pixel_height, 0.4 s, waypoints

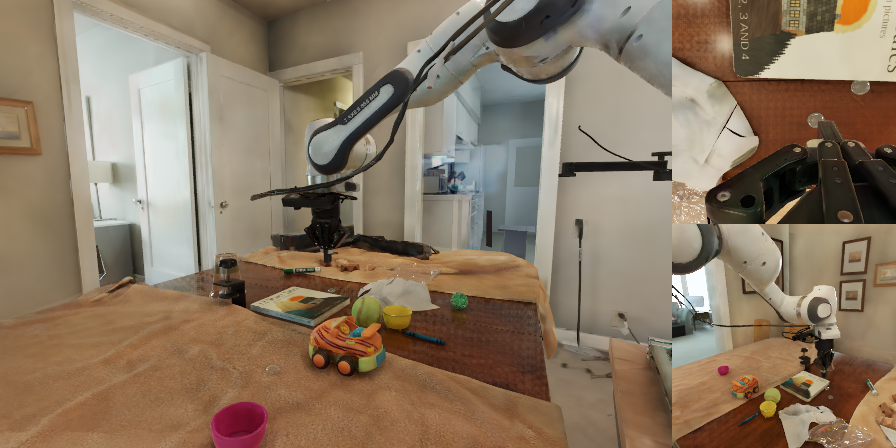R -23 188 842, 3 100 6, -86 0 51, 0. Camera 289, 0 12 99, 100 1 0

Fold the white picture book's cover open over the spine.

R322265073498502500500
